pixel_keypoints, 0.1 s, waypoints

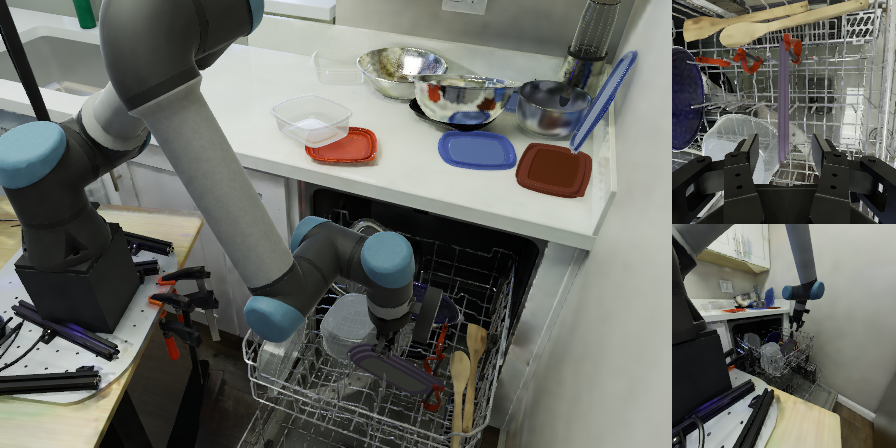R 104 216 962, 10 59 80, -37 77 -52, 45. Camera 654, 1 -77 -64

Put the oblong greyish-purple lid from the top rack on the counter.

R555634507562651508551699506
